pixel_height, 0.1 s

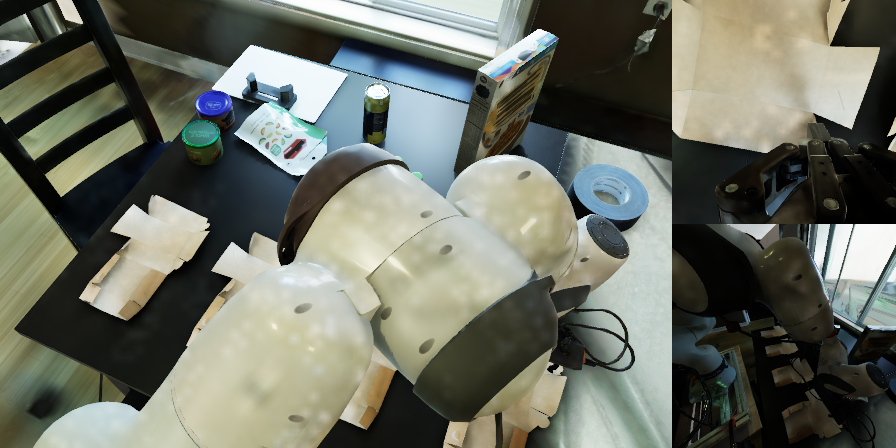R 274 916 407, -23 97 4, -95 -24 21, 2. Camera 955, 0 81 58, 100 0 0

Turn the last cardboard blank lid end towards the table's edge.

R489333037500502499498
